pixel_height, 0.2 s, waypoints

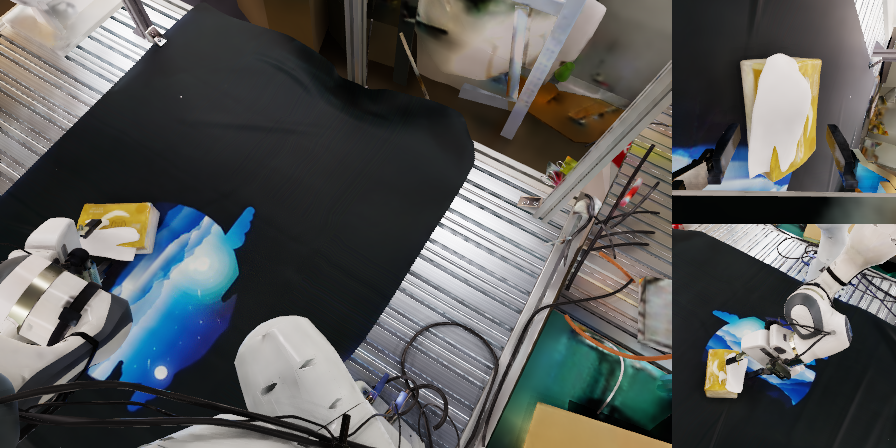R -467 795 324, 2 62 78, 2 -78 62, 81. Camera 859, -3 91 41, 100 3 0

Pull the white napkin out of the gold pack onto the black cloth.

R097233075501499500500
